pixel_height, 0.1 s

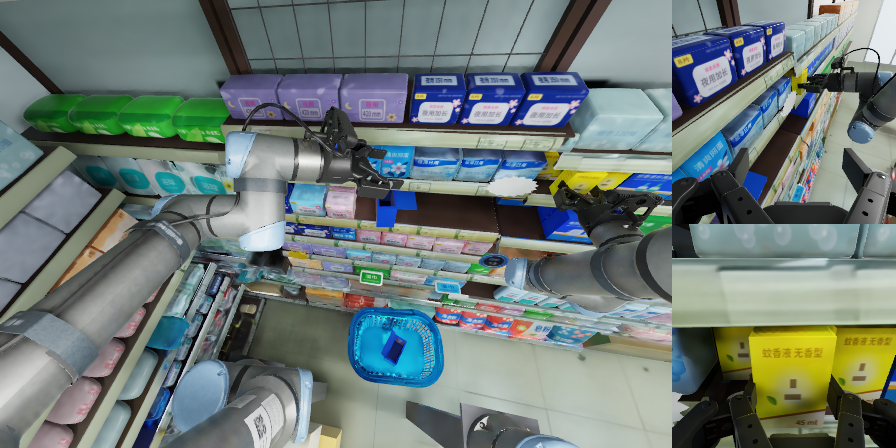R 591 559 451, 19 20 96, 98 -1 -19, 63. L 84 383 384, 89 41 23, 25 0 -97, 87. Camera 765, -8 83 55, 100 10 0

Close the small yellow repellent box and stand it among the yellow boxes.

R576185204500500500460 L394169382500500500501
